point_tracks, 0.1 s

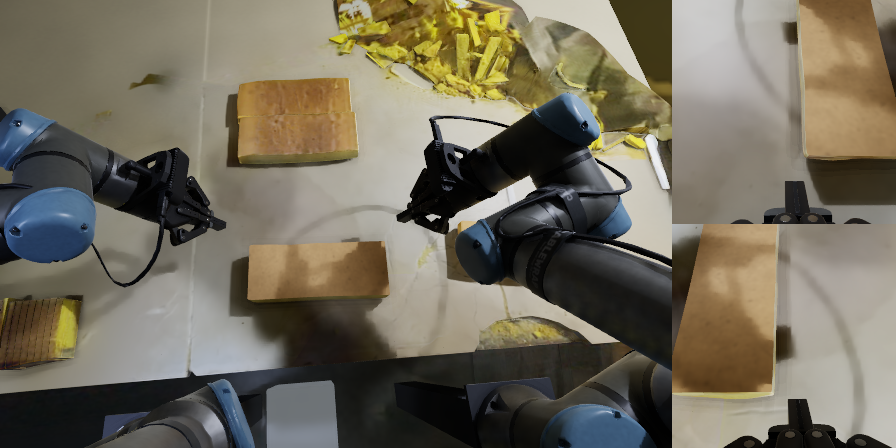R 129 -13 697, -58 38 72, -7 -90 42, 0. L -217 1 679, 54 34 77, 5 90 -43, 0. Camera 744, 3 -36 -93
0: (456.6, 188.4, 0.611)
1: (405.4, 221.8, 0.693)
2: (403.8, 212.4, 0.701)
10: (158.2, 199.2, 0.586)
11: (217.2, 229.7, 0.674)
12: (218.2, 219.8, 0.683)

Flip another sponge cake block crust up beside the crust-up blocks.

0: (474.1, 227.9, 0.581)
1: (415.8, 254.7, 0.662)
2: (414.2, 244.0, 0.670)
10: (149.2, 240.1, 0.555)
11: (214.7, 262.7, 0.643)
12: (215.6, 251.7, 0.650)
